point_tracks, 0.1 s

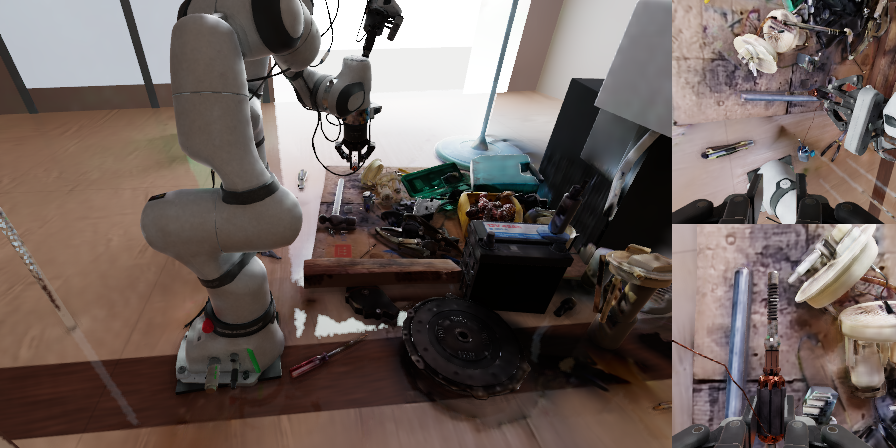R 64 -201 1169, 3 69 72, 100 2 -6, 23. L 102 -590 1243, -27 96 1, 9 4 -100, 28. Camera 642, 0 -83 -56
0: (355.3, 134.4, 1.083)
1: (348.6, 165.2, 1.170)
2: (361.0, 165.4, 1.168)
10: (372.9, 29.8, 1.242)
11: (365.2, 58.9, 1.220)
12: (363.0, 64.6, 1.267)

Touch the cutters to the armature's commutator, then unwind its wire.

0: (356.1, 147.5, 1.126)
1: (351.6, 177.1, 1.209)
2: (357.3, 177.1, 1.210)
10: (373.1, 31.4, 1.249)
11: (363.9, 60.2, 1.228)
12: (361.9, 65.7, 1.276)
